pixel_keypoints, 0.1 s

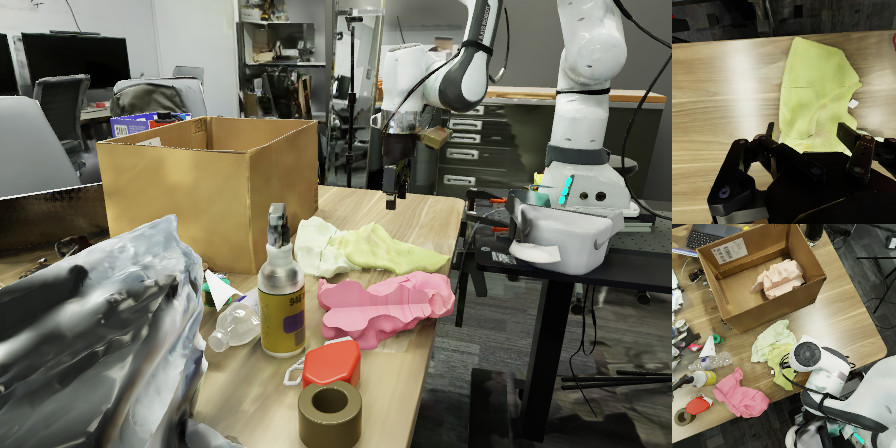R 140 -45 1090, 0 94 35, -38 32 -87, 82. Camera 456, 0 -94 -35

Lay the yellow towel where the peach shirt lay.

R561403503565470500554488506
